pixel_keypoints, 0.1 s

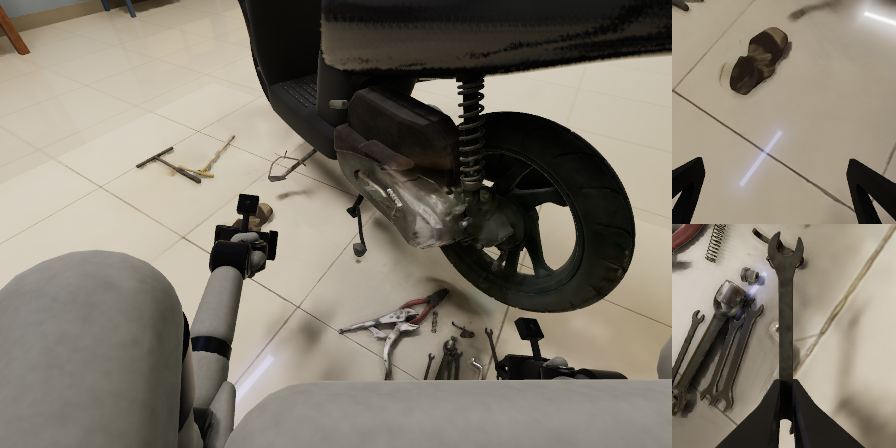R 371 323 745, -22 25 94, 97 14 18, 7. L -209 36 806, -11 -11 99, 99 12 12, 89. Base. Camera 849, -1 -69 -72

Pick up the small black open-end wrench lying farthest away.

R703729519661722515669722512 L406535500
